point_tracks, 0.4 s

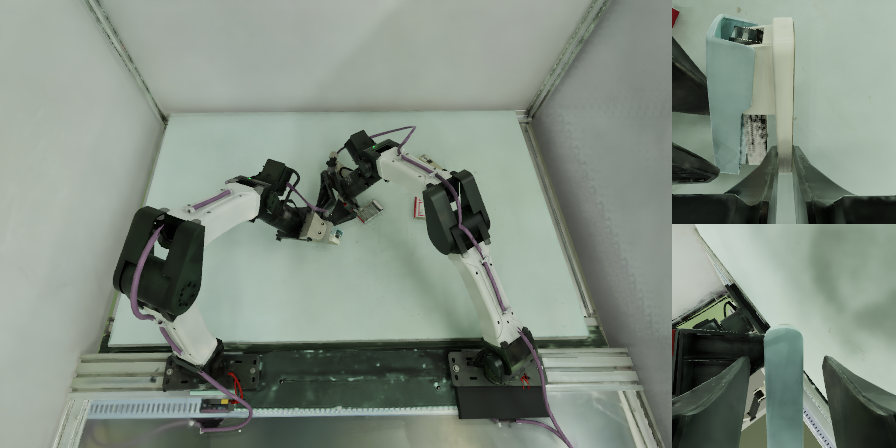R -33 -14 928, -78 53 33, 58 41 70, 52. L -65 31 906, 65 41 64, -31 91 -27, 9. Camera 867, -1 -48 -88
0: (361.0, 191.9, 0.888)
1: (313.8, 212.5, 0.902)
2: (331.2, 224.5, 0.953)
10: (272.2, 216.0, 0.829)
11: (307.5, 241.9, 0.903)
12: (311.3, 231.1, 0.910)

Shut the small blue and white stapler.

0: (355.2, 196.0, 0.890)
1: (308.5, 216.6, 0.906)
2: (326.0, 227.8, 0.956)
10: (272.1, 216.0, 0.829)
11: (307.8, 240.2, 0.904)
12: (310.5, 232.7, 0.910)
